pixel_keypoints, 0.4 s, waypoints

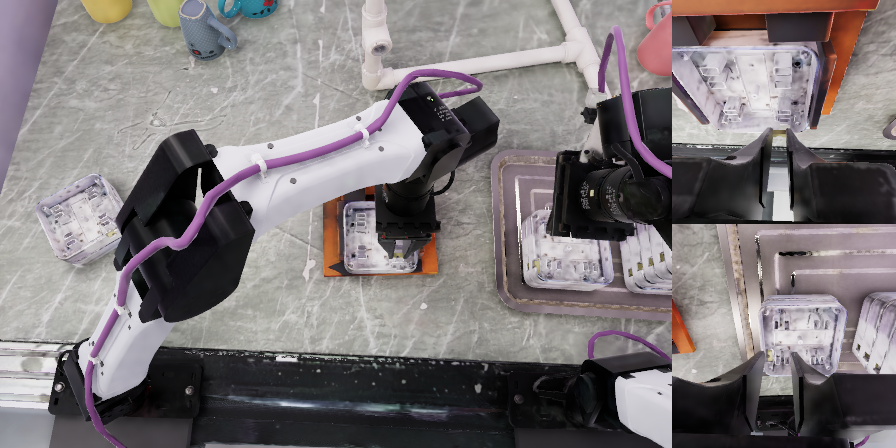R 300 0 634, 6 -4 100, 100 7 -5, 30. L 87 32 677, 1 37 93, 100 0 -1, 16. Camera 706, -2 -34 -94

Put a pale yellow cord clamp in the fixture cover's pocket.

R775505500708499500747502500 L574486506575536505555536505
